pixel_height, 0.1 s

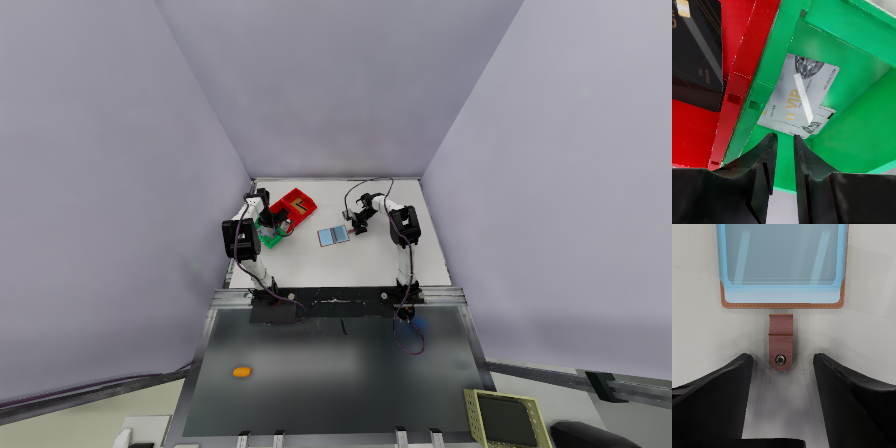R 108 934 527, -60 77 -21, -26 6 96, 53. L -369 884 524, 2 100 5, -28 5 -96, 16. Camera 954, 0 86 51, 100 0 0

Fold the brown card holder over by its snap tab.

R354229017500499500501 L268224079500500500501
